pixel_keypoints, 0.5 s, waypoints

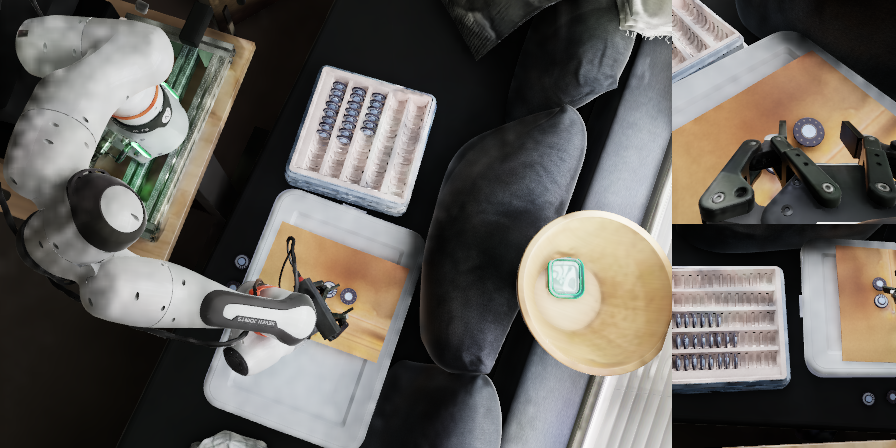R 15 179 1321, 62 -25 75, 51 85 -14, 60. Camera 1200, 0 -22 -98

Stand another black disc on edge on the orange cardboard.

R482635533506588530522629530
